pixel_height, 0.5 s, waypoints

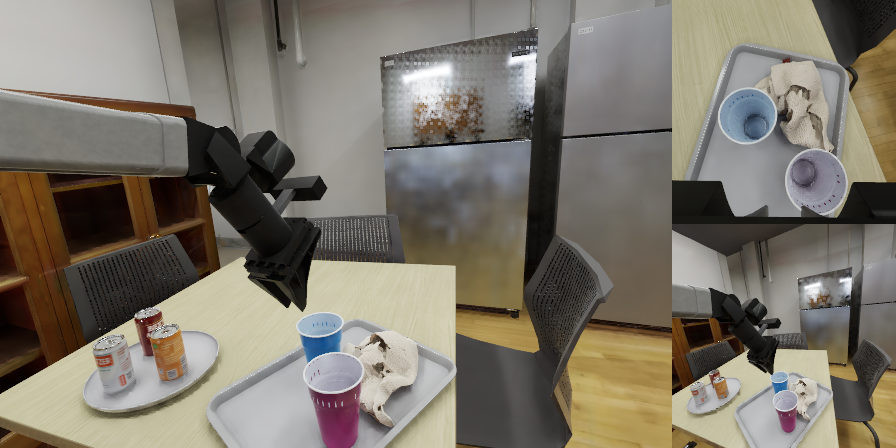R -83 220 453, 37 82 43, 80 -6 -59, 28. Camera 452, -2 23 97, 100 8 0

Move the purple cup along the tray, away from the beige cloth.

R295324199493502504501
